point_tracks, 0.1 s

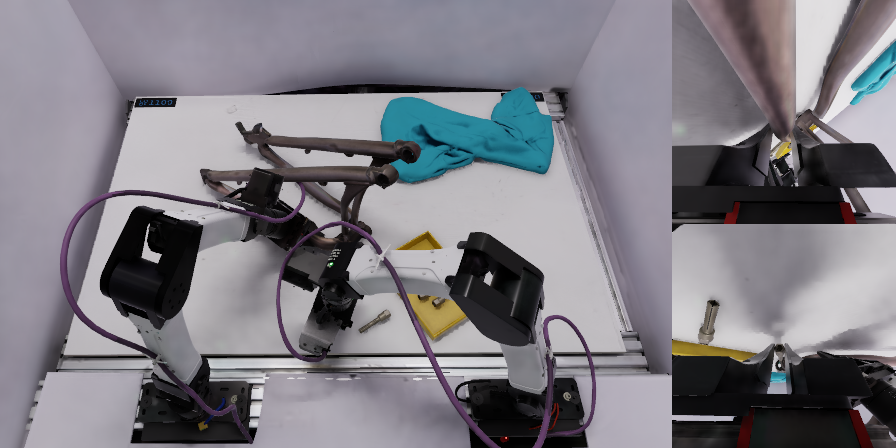R 13 134 991, -3 35 94, -94 -33 10, 17. L -49 31 1057, 45 12 88, 50 -85 -14, 28. Camera 953, -2 -51 -86
0: (344.6, 274.8, 0.879)
1: (350.8, 292.5, 0.989)
2: (333.6, 286.3, 0.993)
10: (283.2, 232.3, 0.951)
11: (318.9, 228.8, 1.053)
12: (308.0, 247.6, 1.060)

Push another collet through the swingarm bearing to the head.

0: (342.4, 268.3, 0.878)
1: (341.6, 283.4, 0.991)
2: (332.3, 280.4, 0.991)
10: (282.4, 230.2, 0.951)
11: (314.9, 232.2, 1.056)
12: (310.4, 240.0, 1.059)
